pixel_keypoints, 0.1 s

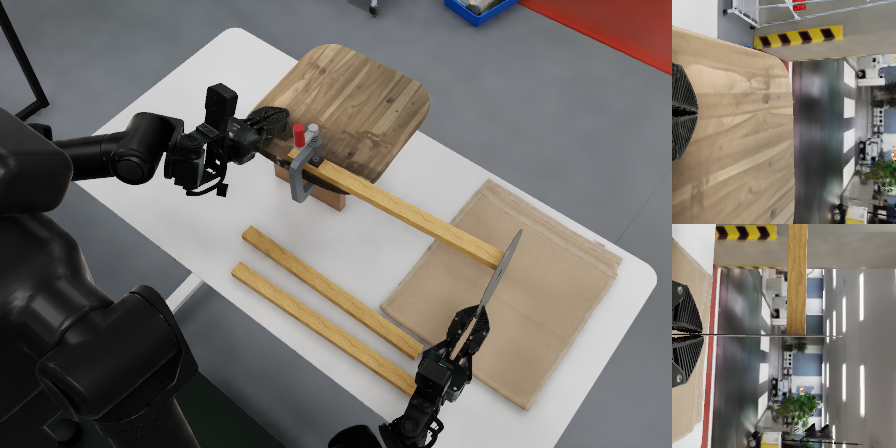R 253 155 1256, 54 -73 43, 84 44 -31, 2. L -103 -216 1404, 60 -44 67, 77 52 -35, 0. Camera 1270, -1 -54 -84

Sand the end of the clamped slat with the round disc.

R610713499636627498646634499 L407370501452343501445336501
